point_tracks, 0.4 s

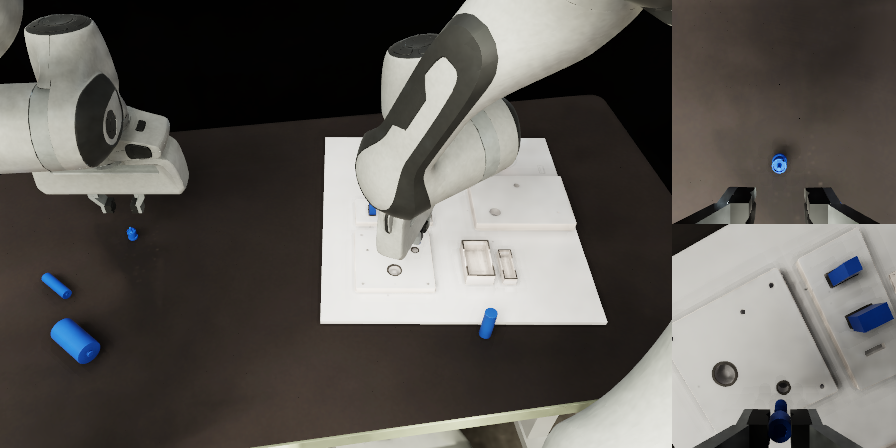R 116 7 884, 9 72 69, 46 -65 61, 11. L -304 -27 903, 0 69 73, 100 0 0, 27. Camera 716, 0 -68 -73
0: (419.0, 162.1, 0.801)
1: (414.5, 236.8, 0.875)
2: (423.0, 222.1, 0.894)
10: (99.5, 139.0, 0.815)
11: (139.3, 204.9, 0.903)
12: (106.2, 204.9, 0.903)

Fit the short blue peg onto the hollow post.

0: (417.2, 166.0, 0.808)
1: (414.9, 237.0, 0.885)
2: (420.3, 227.7, 0.898)
10: (100.3, 146.3, 0.825)
11: (140.2, 210.8, 0.912)
12: (106.5, 210.8, 0.913)
